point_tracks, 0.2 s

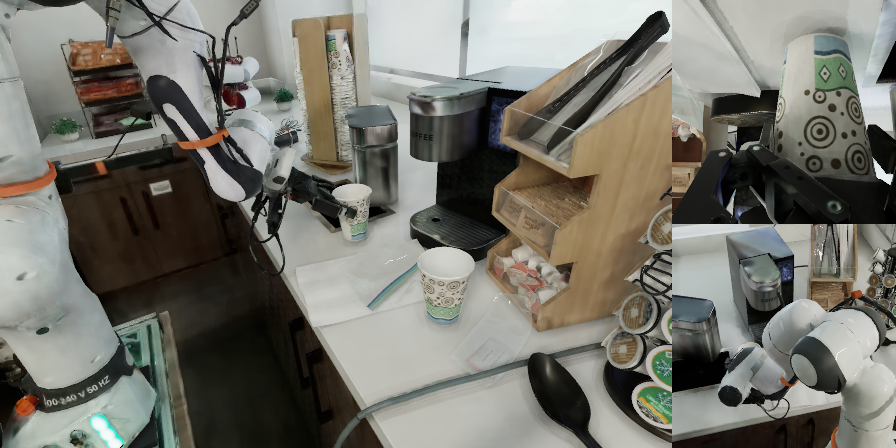R 37 -41 891, 90 33 29, -11 -47 87, 80. Camera 488, -10 -87 -49
0: (303.9, 187.7, 0.856)
1: (355.7, 216.3, 0.847)
2: (349.2, 197.2, 0.934)

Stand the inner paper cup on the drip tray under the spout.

0: (305.9, 169.3, 0.830)
1: (359.6, 198.1, 0.821)
2: (352.5, 180.2, 0.909)
